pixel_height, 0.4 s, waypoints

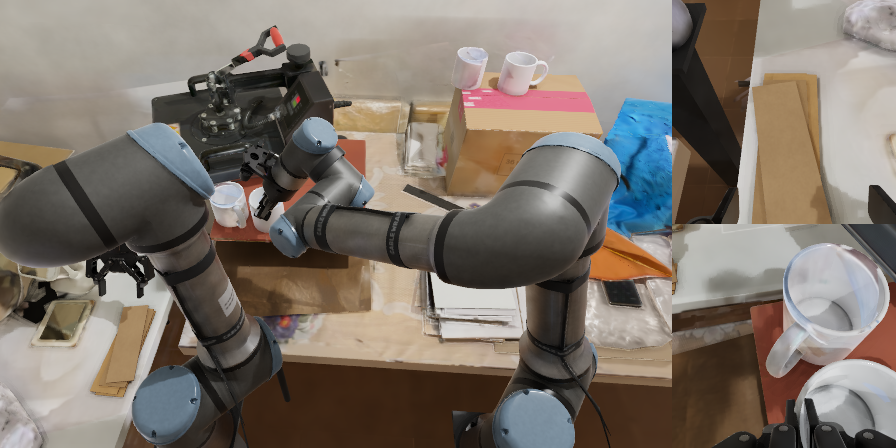R -186 788 673, -49 86 13, 24 -1 97, 9. L -507 893 503, -5 76 -65, -100 0 6, 87. Camera 968, 0 78 63, 100 0 0

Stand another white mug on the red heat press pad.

R260213176500500500494 L122297075500500500500
